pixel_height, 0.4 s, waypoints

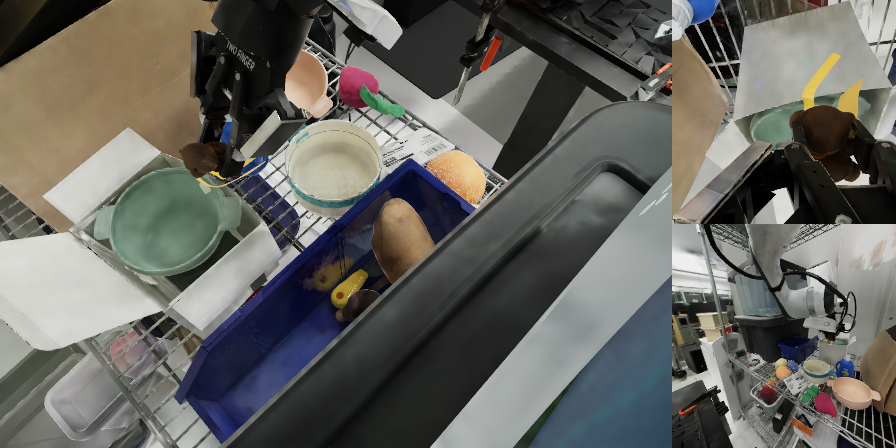R -117 362 260, -41 83 -38, 63 -4 -78, 33. Camera 546, -1 89 45, 100 1 0

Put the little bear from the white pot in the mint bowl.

R186193149499495509467
